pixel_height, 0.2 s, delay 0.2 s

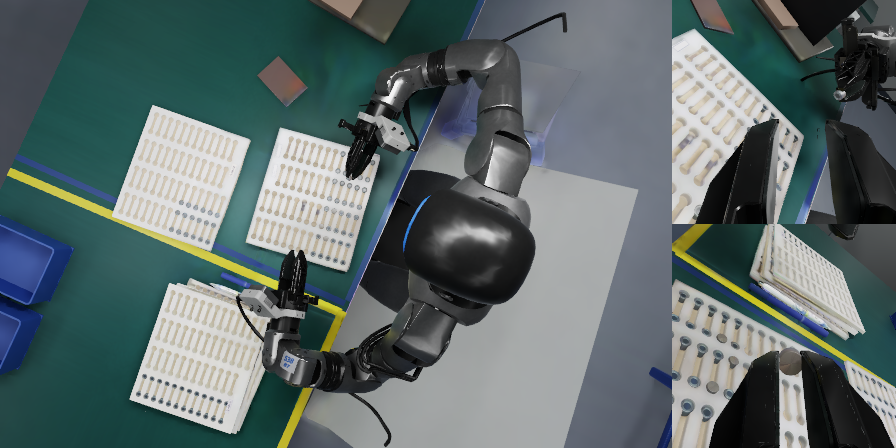R 31 965 119, -41 17 -90, -77 -58 25, 8. L -68 932 -31, 14 17 97, 72 -69 2, 18. Camera 1099, 0 100 3, 100 0 0

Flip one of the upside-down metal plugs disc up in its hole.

R346184153468516514495 L312229165514527473499
